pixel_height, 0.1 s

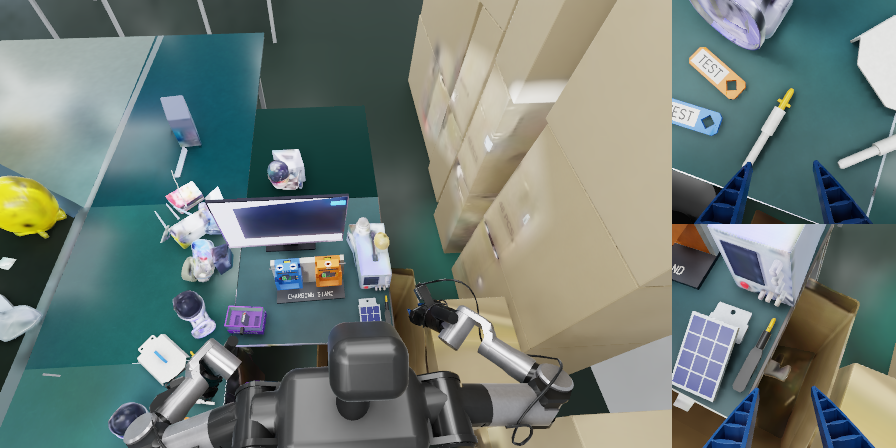R 290 1278 471, -27 81 51, 88 0 47, 41. L -471 1356 211, -45 87 -19, -41 -2 91, 47. Camera 1450, 0 83 55, 100 0 0

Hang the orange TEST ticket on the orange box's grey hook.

R415308172500500500501 L194400074488469504499
